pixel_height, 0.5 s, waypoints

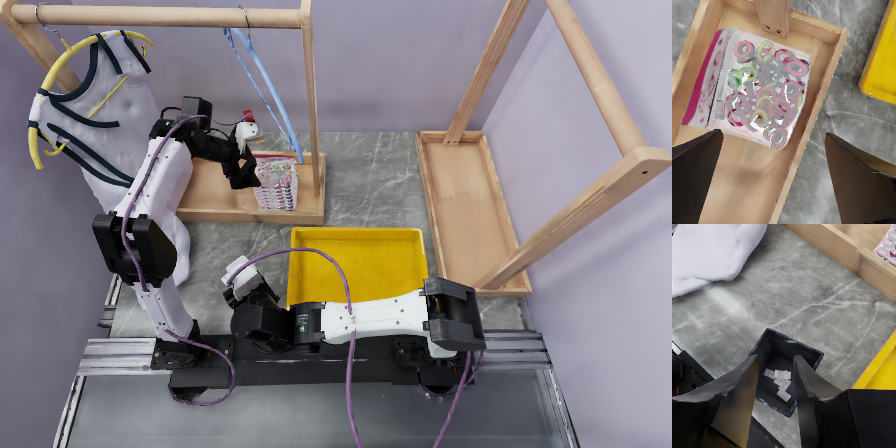R -197 751 236, -62 36 70, 75 -1 67, 30. L -208 726 553, 72 65 26, 32 2 -95, 85. Camera 936, 1 88 47, 100 -1 0

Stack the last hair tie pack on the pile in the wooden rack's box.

R254300211500501498499 L240193219499481495499
